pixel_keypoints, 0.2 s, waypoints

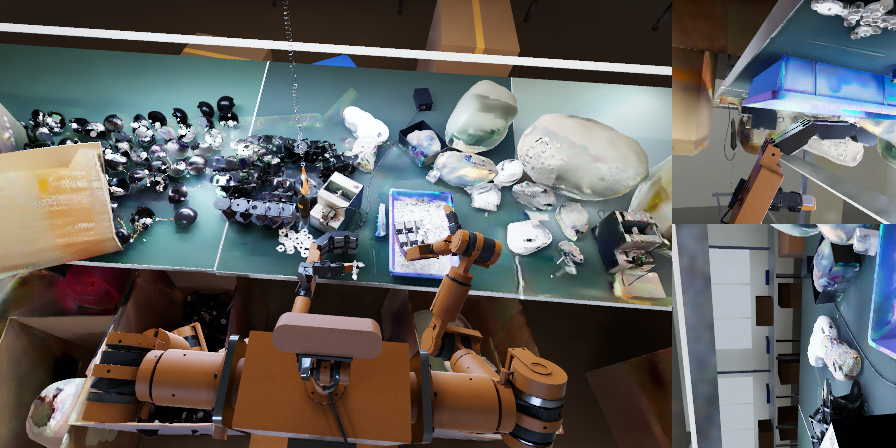R 325 -36 1251, 5 -99 9, 83 -1 -55, 114, tips -129 -30 147, -226 -162 110, -204 -195 105, -175 -220 94. L 47 132 1249, 95 18 -27, 29 -8 95, 111, tips -132 43 140, -203 167 113, -179 197 109, -150 222 99. Camera 1269, 2 -52 -86

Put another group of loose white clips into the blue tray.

R596536501580484498616483503t500500500i500500500m501500500r500500500 L481548500519555496510565504t500500500i500500500m500500500r500500500
